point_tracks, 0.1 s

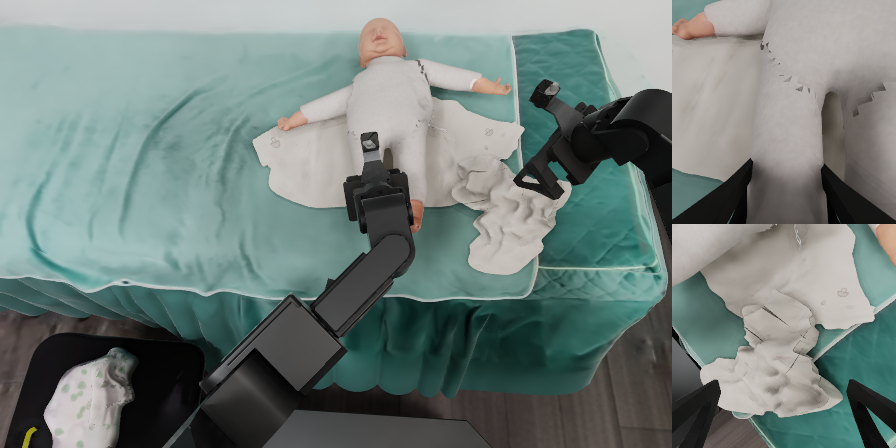R 319 -100 667, -27 11 96, 68 -69 26, 99. L 63 -75 762, -4 -38 93, 99 -17 -3, 42. Camera 738, -5 -40 -91
0: (606.4, 136.8, 0.552)
1: (517.9, 185.1, 0.651)
2: (560.0, 135.9, 0.683)
10: (380.2, 204.4, 0.651)
11: (388.4, 178.9, 0.761)
12: (354.3, 184.9, 0.763)

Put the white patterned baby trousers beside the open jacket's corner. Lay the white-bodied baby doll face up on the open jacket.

0: (606.3, 136.8, 0.552)
1: (517.7, 185.3, 0.651)
2: (560.0, 135.8, 0.683)
10: (381.2, 214.8, 0.668)
11: (376.3, 194.1, 0.781)
12: (365.5, 195.7, 0.781)
